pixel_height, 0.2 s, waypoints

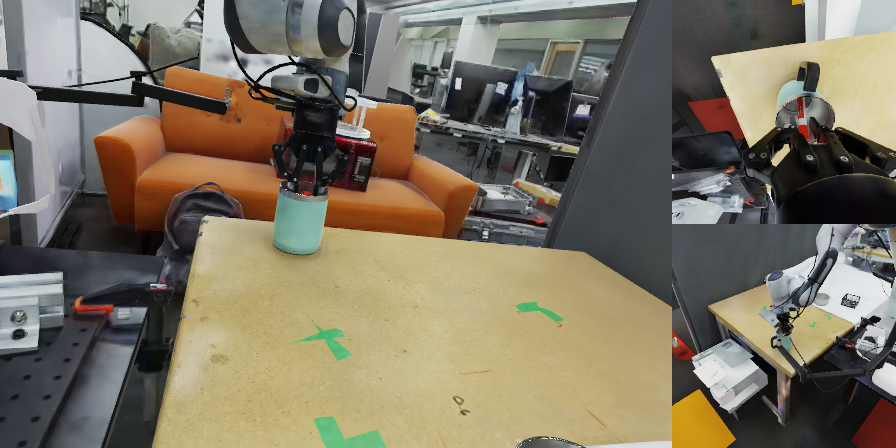R -13 244 751, 2 98 -17, 100 -1 8, 30. Camera 340, 6 35 94, 98 -18 0

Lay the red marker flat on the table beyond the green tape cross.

R304201092500500500501
